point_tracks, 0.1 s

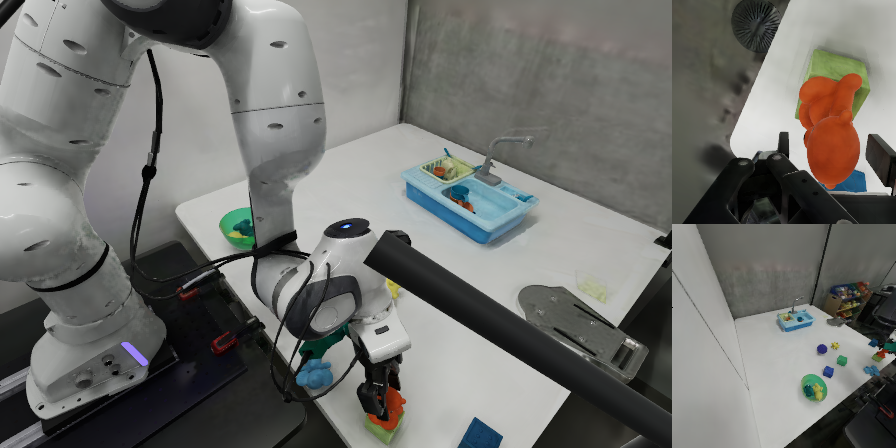R 95 317 634, 22 90 37, 45 -43 78, 63. Camera 752, 0 -78 -63
0: (376.7, 348.8, 0.590)
1: (380.6, 420.3, 0.602)
2: (395.9, 382.4, 0.667)

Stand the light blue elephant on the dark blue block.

0: (369.9, 326.1, 0.575)
1: (372.1, 399.0, 0.589)
2: (390.1, 362.9, 0.652)
